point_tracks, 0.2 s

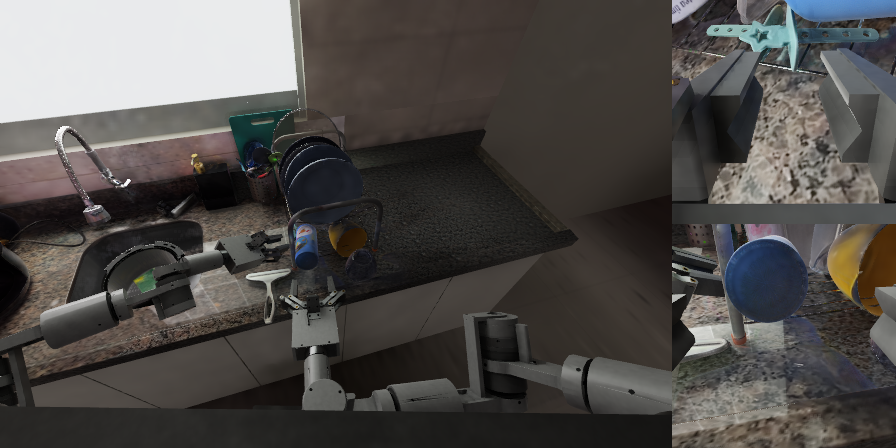R -59 144 730, -11 -49 86, 99 -8 8, 74. L -171 60 911, 56 -12 82, 63 71 -32, 27. Base. Camera 786, 1 -66 -75
0: (314.5, 318.4, 0.627)
1: (293.6, 283.2, 0.726)
2: (331.1, 279.6, 0.734)
10: (251.0, 250.7, 0.813)
11: (285.8, 248.6, 0.904)
12: (277.2, 237.6, 0.919)
base: (0.000, 0.000, 0.000)

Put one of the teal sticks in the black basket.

0: (314.4, 318.4, 0.627)
1: (293.6, 283.2, 0.727)
2: (331.1, 279.6, 0.734)
10: (256.8, 248.3, 0.826)
11: (289.5, 245.2, 0.919)
12: (283.0, 236.9, 0.931)
